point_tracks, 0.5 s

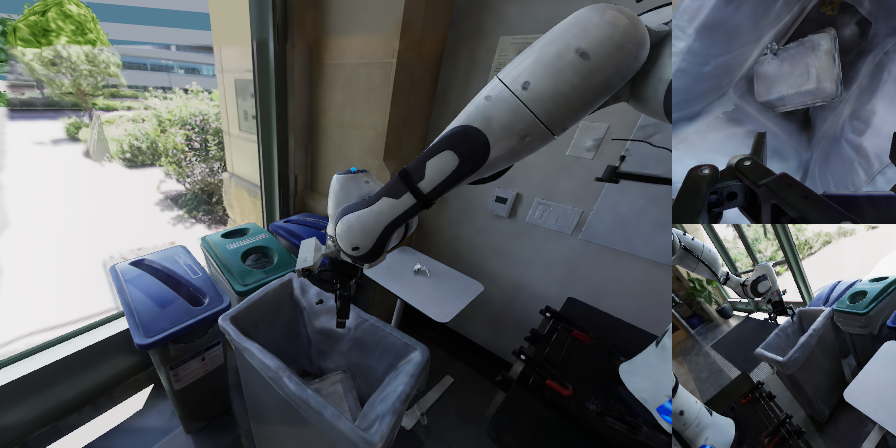R 9 218 653, -7 93 37, -2 -37 93, 89. Camera 698, 6 -90 -44
0: (343.8, 271.3, 0.609)
1: (340.6, 330.9, 0.602)
2: (339.1, 300.1, 0.703)

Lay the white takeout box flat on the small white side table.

0: (338.8, 276.2, 0.606)
1: (333.4, 335.8, 0.601)
2: (336.0, 304.2, 0.701)
